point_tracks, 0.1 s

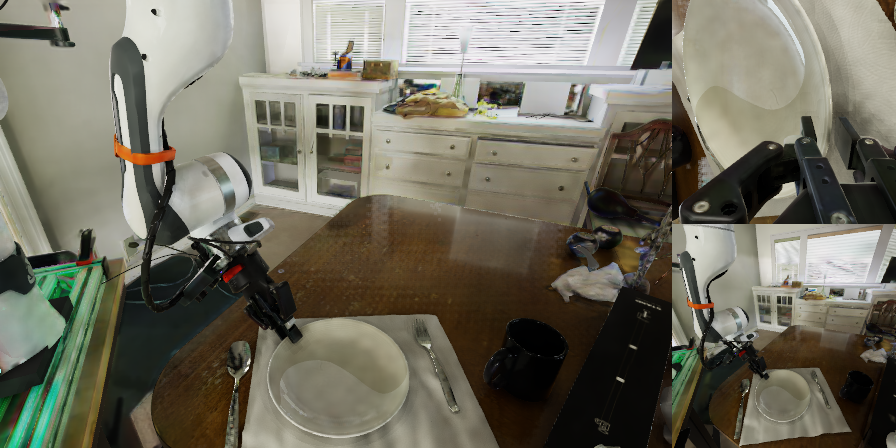R -79 195 599, 58 81 -4, -58 44 68, 23. Camera 473, 0 -89 -45
0: (251.3, 279.3, 0.604)
1: (296.8, 333.1, 0.585)
2: (284.7, 338.6, 0.614)

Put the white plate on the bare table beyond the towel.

0: (250.9, 281.1, 0.600)
1: (296.2, 335.7, 0.581)
2: (283.8, 341.1, 0.610)
